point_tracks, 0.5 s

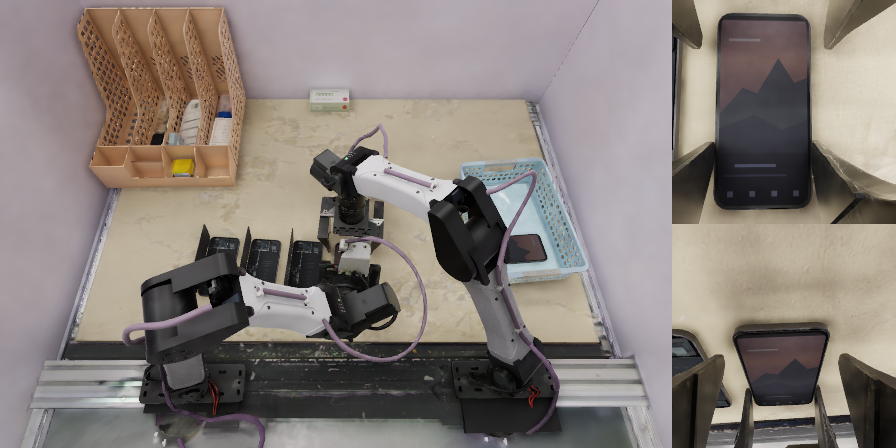R 33 51 924, 3 48 88, 100 6 -7, 88. L 26 131 887, 5 -41 91, 100 7 -3, 70. Camera 859, 1 -48 -88
0: (350.4, 220.8, 0.818)
1: (327.0, 244.9, 0.927)
2: (373.8, 247.8, 0.920)
10: (346.3, 316.9, 0.778)
11: (368.2, 284.7, 0.886)
12: (327.7, 281.9, 0.888)

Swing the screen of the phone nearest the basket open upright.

0: (350.6, 224.3, 0.833)
1: (328.0, 248.4, 0.942)
2: (374.3, 251.0, 0.934)
10: (340.7, 322.6, 0.784)
11: (351.9, 294.5, 0.898)
12: (330.5, 291.7, 0.897)
